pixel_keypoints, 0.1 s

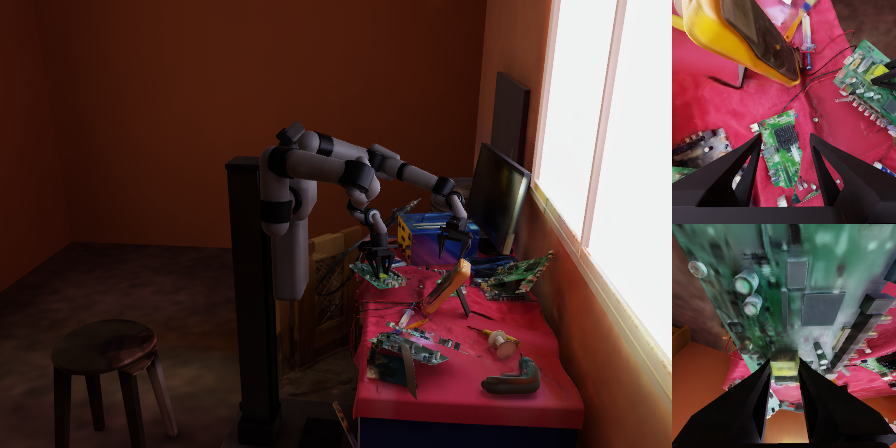R 146 162 1904, 7 100 2, 88 -7 47, 30. L 366 109 1914, -27 95 -15, -92 -21 34, 58. Base. Camera 876, 0 -94 -34

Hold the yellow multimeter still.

R541523511541579516547577509 L623495501601542495628552499 B500500500
